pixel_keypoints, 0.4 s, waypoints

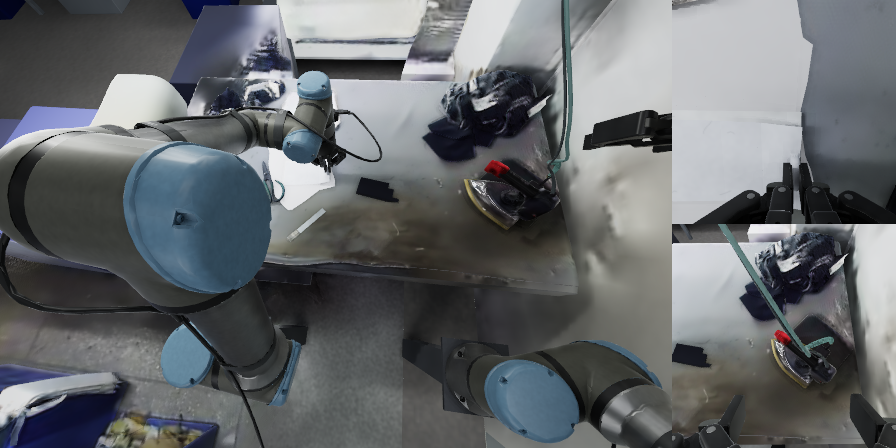R 416 -117 377, 12 -10 99, 99 7 -11, 88. L -28 -184 844, 8 36 93, 100 0 -8, 8. Camera 752, -7 -36 -93

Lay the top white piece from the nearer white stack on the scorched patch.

L478357262489405297481405296
